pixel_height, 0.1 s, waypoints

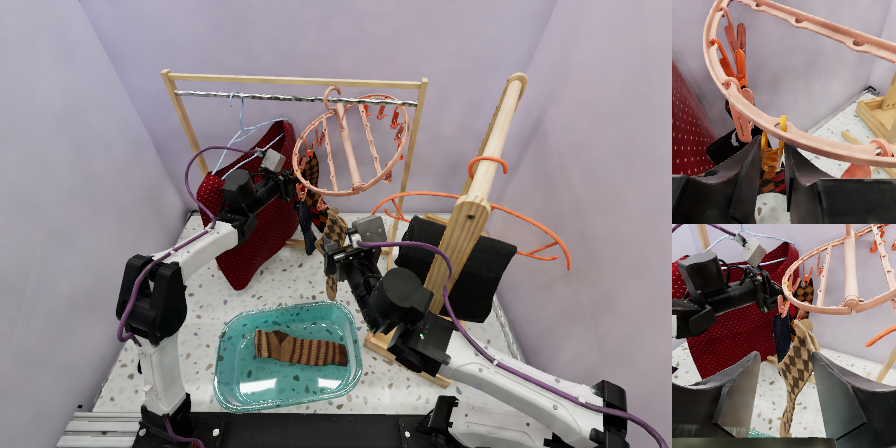R 1 432 384, -37 -19 91, 93 -2 38, 48. L -119 518 692, 64 -12 76, 77 10 -63, 21. Camera 851, -1 72 69, 100 1 0

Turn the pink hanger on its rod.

R339236419500500500501 L294174345501498496498
